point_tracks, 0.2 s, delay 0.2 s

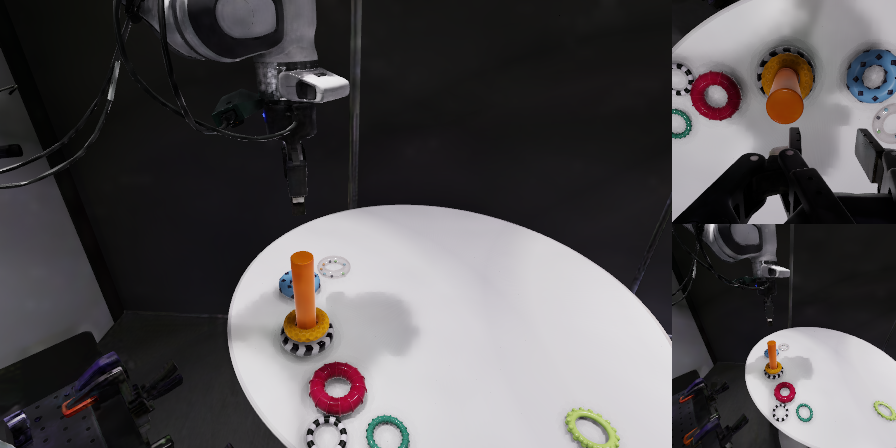R -65 -36 595, 2 88 48, -17 -47 87, 44. Camera 535, -1 -88 -48
0: (291.8, 130.8, 0.537)
1: (298.7, 211.2, 0.567)
2: (295.9, 195.0, 0.623)

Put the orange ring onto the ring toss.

0: (290.5, 124.7, 0.532)
1: (297.5, 206.0, 0.562)
2: (295.3, 190.4, 0.618)
